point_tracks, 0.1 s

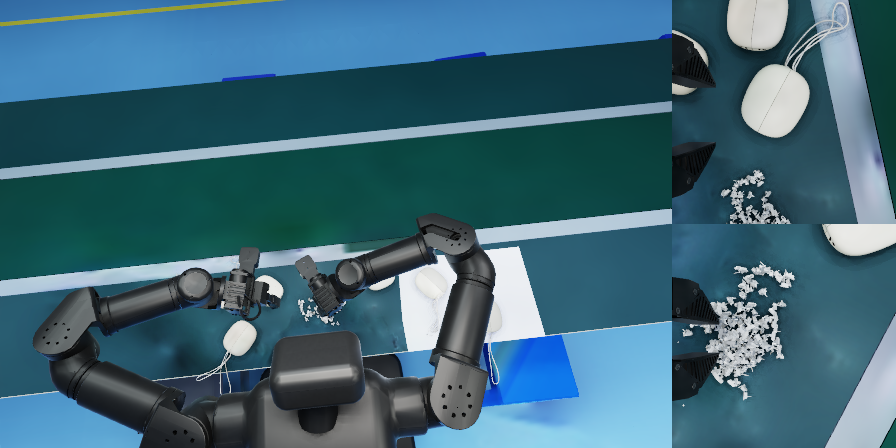R -14 258 1198, 2 38 93, 84 -51 19, 27. L -214 233 1142, 2 37 93, 100 8 -6, 53. Camera 1270, -2 -37 -93
0: (330.0, 300.1, 1.087)
1: (324.9, 311.9, 1.194)
2: (337.8, 303.4, 1.203)
10: (254.2, 295.1, 1.031)
11: (275.3, 304.5, 1.140)
12: (250.9, 302.3, 1.144)

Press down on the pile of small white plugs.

0: (330.0, 300.1, 1.087)
1: (324.9, 312.0, 1.194)
2: (337.8, 303.4, 1.203)
10: (254.2, 295.2, 1.031)
11: (275.4, 304.6, 1.140)
12: (250.8, 302.3, 1.144)
